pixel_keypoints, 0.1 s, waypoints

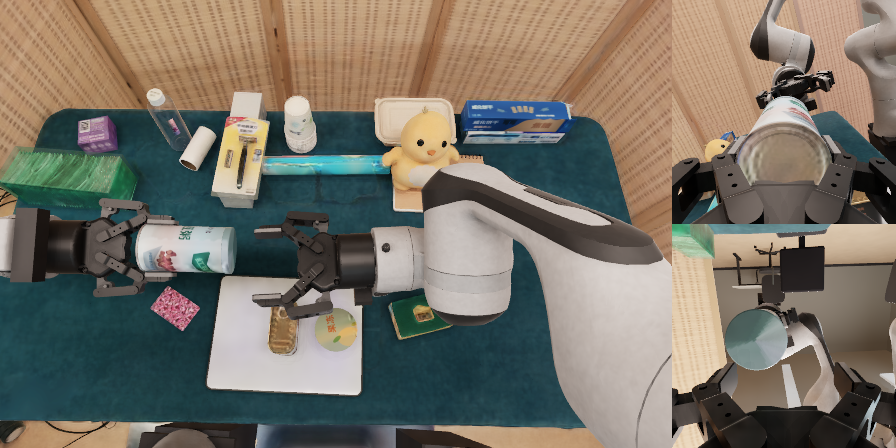R -105 56 557, -100 5 -2, 5 92 -40, 85. L -240 35 582, 100 2 6, -1 100 -9, 63. Camera 856, 1 -37 -93

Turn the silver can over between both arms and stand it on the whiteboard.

R512536536430484535426593539 L246539504331561496333516493
